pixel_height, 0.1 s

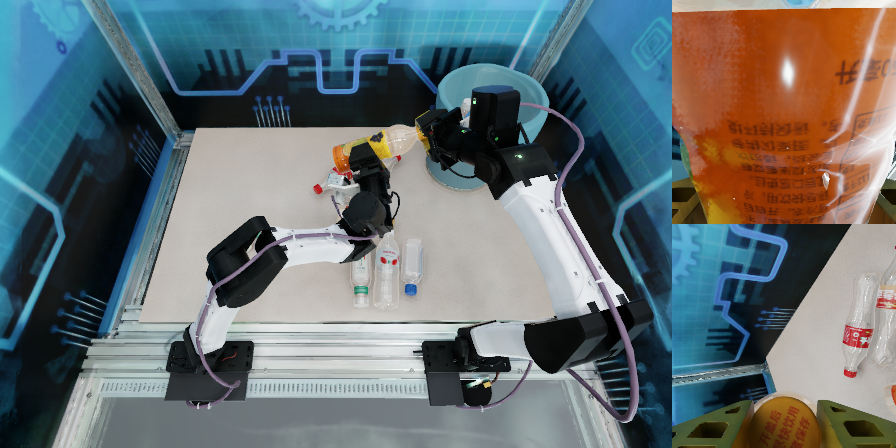R 177 489 506, -39 48 78, 40 86 -32, 29. L 68 541 508, -10 -20 97, -42 -88 -23, 54. Camera 852, 0 86 50, 100 1 0

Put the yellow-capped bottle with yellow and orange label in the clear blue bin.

R423131364500500500471 L368148311500500500459
